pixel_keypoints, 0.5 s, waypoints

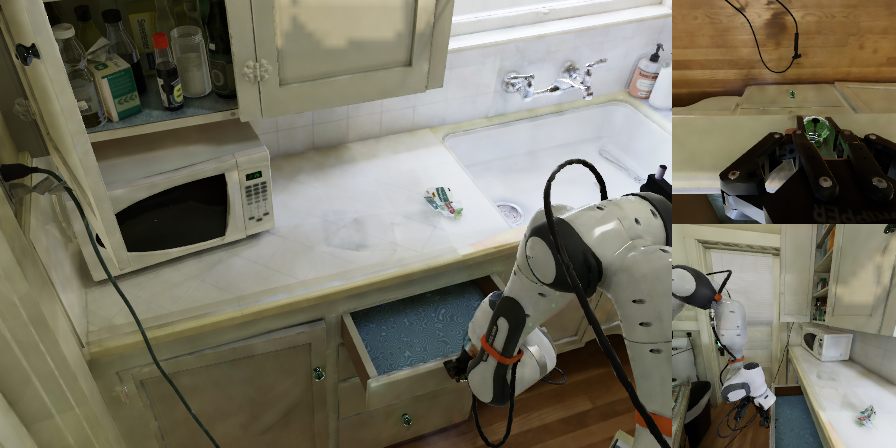R 302 357 1420, -7 60 80, -96 19 -22, 28. Camera 1075, 0 -74 -68

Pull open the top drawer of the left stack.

R644703489635733487626736492
